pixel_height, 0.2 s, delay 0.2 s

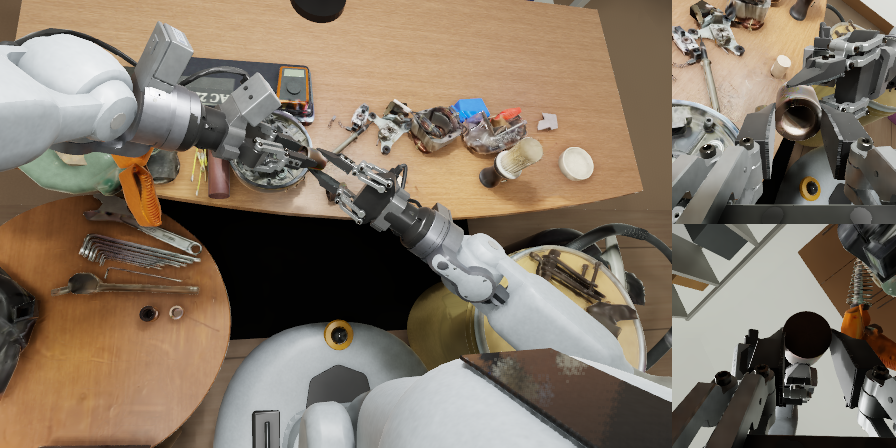R 86 552 246, -87 -9 49, -38 76 -53, 30. L 67 540 247, 85 53 7, 35 -45 -83, 30. Camera 705, 19 95 26, 98 -20 0

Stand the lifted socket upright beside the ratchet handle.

R319161153500500500525 L305157165500500500488
